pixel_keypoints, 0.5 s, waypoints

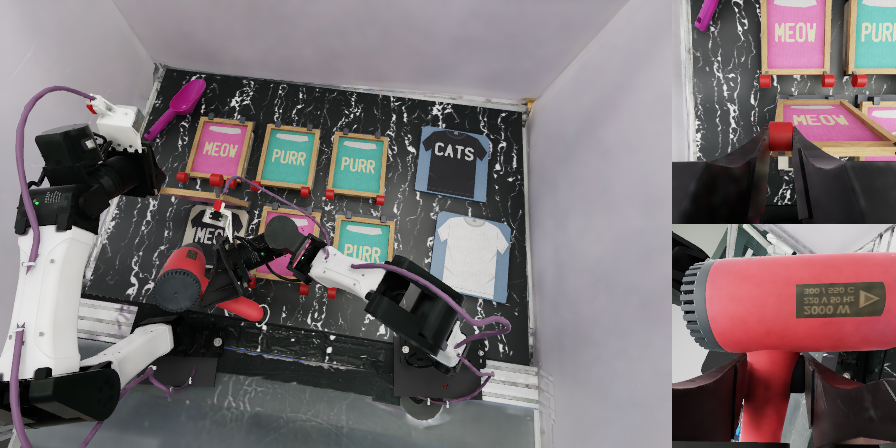R -245 129 630, -90 39 -20, -28 -17 94, 54. L -368 -103 686, 8 -47 88, 99 11 -3, 20. Camera 856, 1 -30 -95

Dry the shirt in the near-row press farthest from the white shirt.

R425565507364611522367595492 L283460500329427500312423500
